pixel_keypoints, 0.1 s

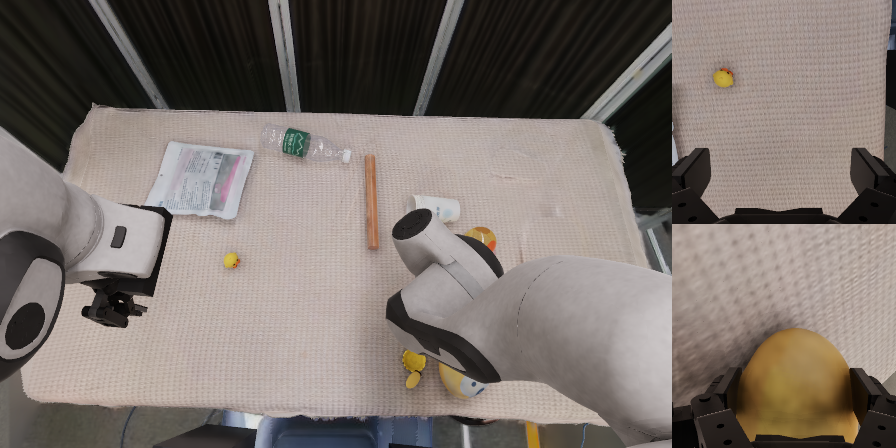R 281 209 789, 50 64 58, 76 -1 -65, 63. L -262 71 541, -1 34 94, -9 94 -34, 85. Camera 855, 1 -36 -93

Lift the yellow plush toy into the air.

R620606485628652470650657503 L272536512312632506328522510
